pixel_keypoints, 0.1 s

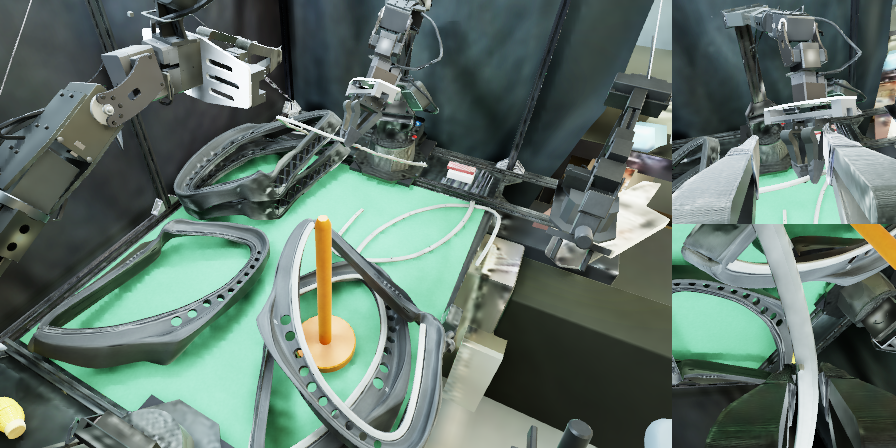R 19 -149 745, -33 93 19, 28 28 -92, 11. L -90 -211 511, 55 -52 66, 83 42 -36, 33. Camera 723, 1 -73 -68

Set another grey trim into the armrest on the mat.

R529256480500355457504355470 L363288519452250511422236510
